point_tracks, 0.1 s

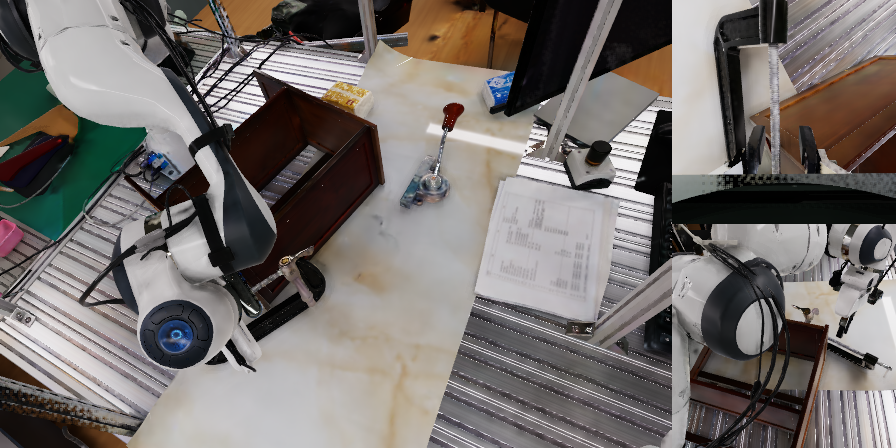R -195 137 713, -11 10 99, -54 -84 3, 34. Camera 795, -19 -52 -84
0: (214.6, 307.2, 0.594)
1: (235.3, 313.0, 0.712)
2: (219.3, 287.6, 0.713)

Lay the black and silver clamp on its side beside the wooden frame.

0: (220.3, 307.8, 0.601)
1: (240.2, 313.7, 0.719)
2: (224.1, 288.8, 0.721)
